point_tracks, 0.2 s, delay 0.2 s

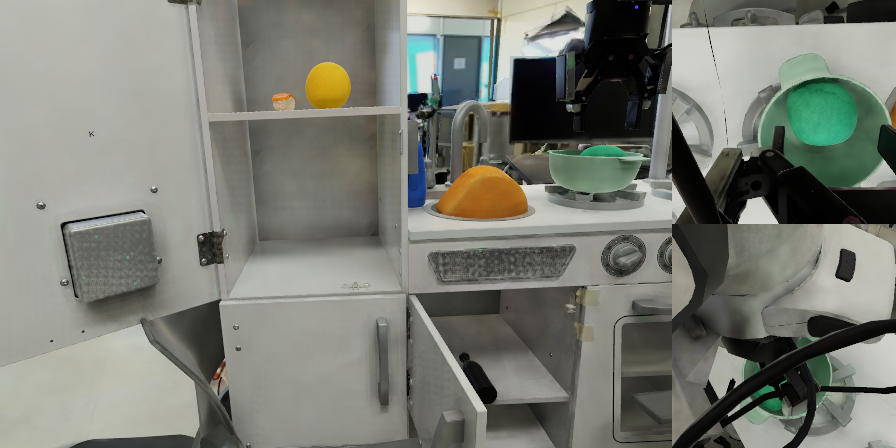R 376 -135 617, 6 96 26, -100 5 1, 70. Camera 422, -5 -97 -25
0: (615.8, 34.0, 0.586)
1: (639.4, 125.0, 0.616)
2: (573.8, 128.7, 0.617)

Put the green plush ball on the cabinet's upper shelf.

0: (614.0, 34.9, 0.594)
1: (637.9, 124.9, 0.622)
2: (572.4, 128.0, 0.625)
